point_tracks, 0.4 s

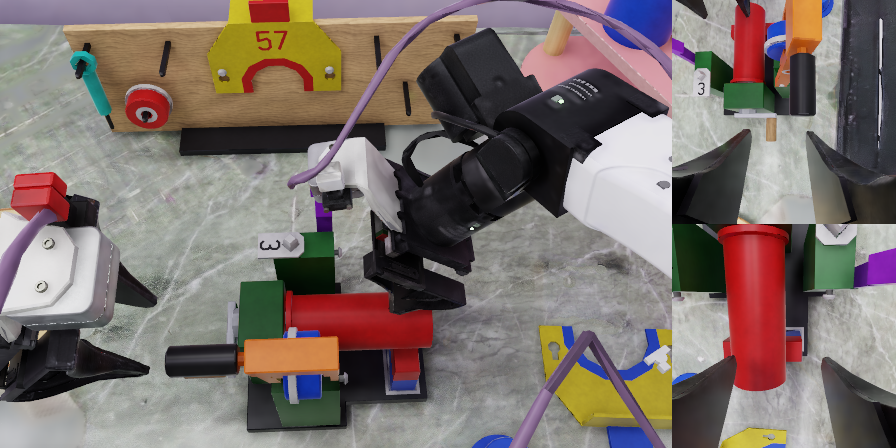R 54 43 605, -61 43 66, -3 -85 53, 68. L -135 73 434, 82 22 53, 2 91 -42, 46. Camera 706, -1 -51 -86
0: (492.4, 213.0, 0.526)
1: (397.5, 312.7, 0.582)
2: (390.6, 229.5, 0.629)
10: (-70.2, 303.6, 0.370)
11: (129.7, 380.9, 0.420)
12: (140.2, 285.4, 0.447)

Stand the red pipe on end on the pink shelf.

0: (478.6, 232.5, 0.506)
1: (403.6, 337.4, 0.575)
2: (395.4, 249.4, 0.620)
10: (-51.7, 297.3, 0.434)
11: (118.3, 374.4, 0.470)
12: (133.1, 293.2, 0.504)
